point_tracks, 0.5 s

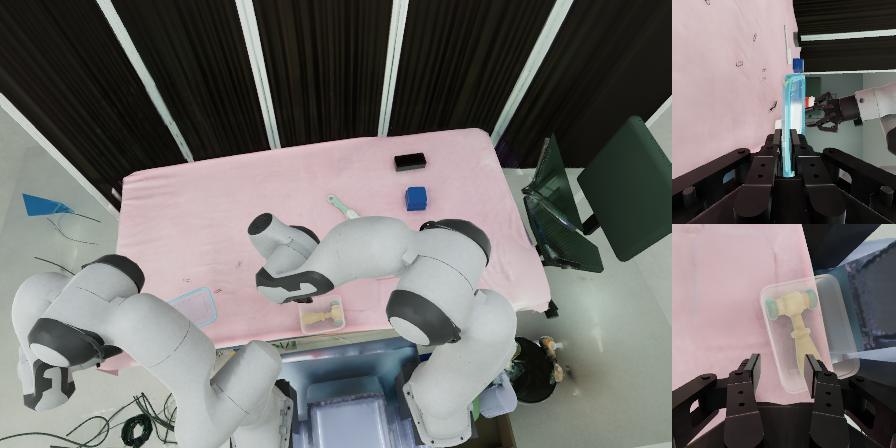R -79 199 1178, 30 61 73, -12 79 -61, 39. L -500 288 1144, 89 -28 35, 16 -52 -84, 7. Camera 1243, -2 -48 -88
0: (293.5, 270.3, 1.090)
1: (310.6, 283.0, 1.196)
2: (307.5, 300.8, 1.160)
10: (114.5, 341.4, 1.102)
11: (159.3, 323.6, 1.133)
12: (161.2, 326.6, 1.155)

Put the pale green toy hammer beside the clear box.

0: (287.9, 289.9, 1.063)
1: (305.9, 294.0, 1.176)
2: (306.6, 313.4, 1.146)
10: (113.4, 341.6, 1.104)
11: (158.1, 324.7, 1.134)
12: (159.9, 326.9, 1.150)
